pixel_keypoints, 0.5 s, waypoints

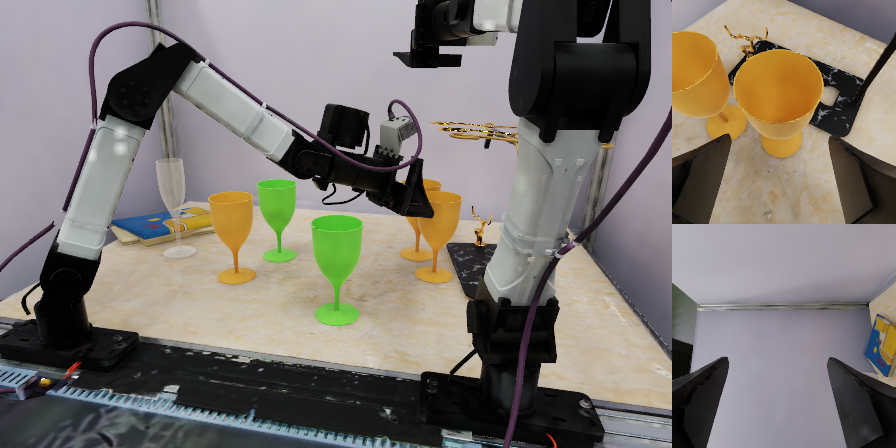R 123 -355 808, -24 -31 92, 0 95 32, 87. L 146 -41 845, 88 12 45, 40 30 -87, 87. Camera 403, 0 -94 -33

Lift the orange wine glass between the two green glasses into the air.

R598195500570157501568253500 L555462541623489541590466537
